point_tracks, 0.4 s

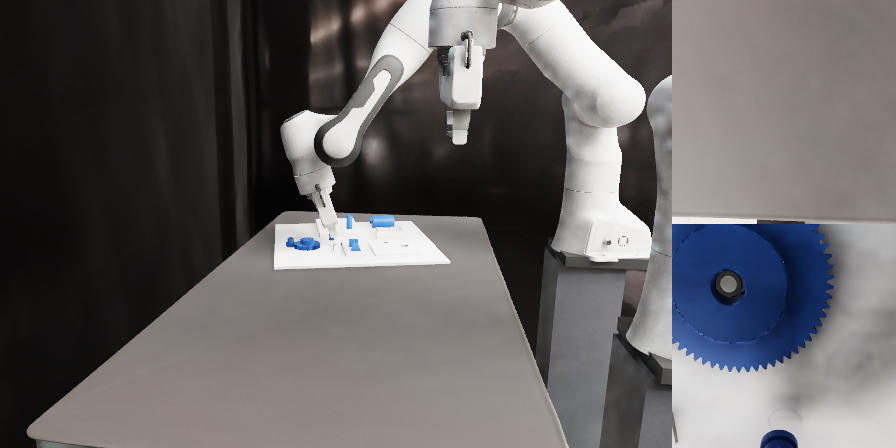R -8 17 1346, 31 92 25, -10 -23 97, 12. L 166 -127 773, -1 97 25, 12 -25 96, 78. Camera 374, 0 -97 -23
0: (316.6, 184.3, 1.316)
1: (333.1, 232.7, 1.330)
2: (332.0, 229.5, 1.361)
10: (461.6, 40.7, 0.743)
11: (453.3, 129.0, 0.820)
12: (459.6, 135.5, 0.726)

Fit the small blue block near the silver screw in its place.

0: (318.2, 176.4, 1.281)
1: (335.0, 225.9, 1.298)
2: (334.0, 223.2, 1.324)
